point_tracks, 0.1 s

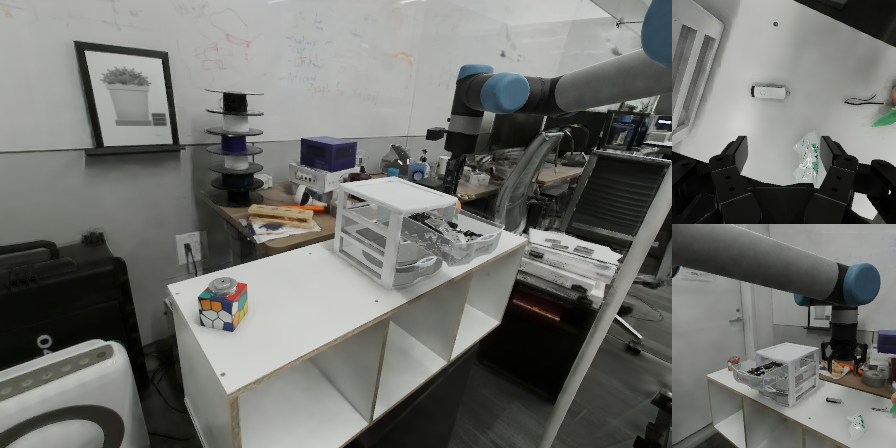R 303 -84 867, -7 92 39, 49 -31 82, 64. Camera 375, 7 -92 -39
0: (460.0, 146.4, 0.821)
1: (446.9, 195.9, 0.833)
2: (453.3, 188.7, 0.902)

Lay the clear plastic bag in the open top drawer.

0: (487.7, 169.6, 0.838)
1: (474.3, 217.7, 0.851)
2: (478.6, 208.9, 0.920)
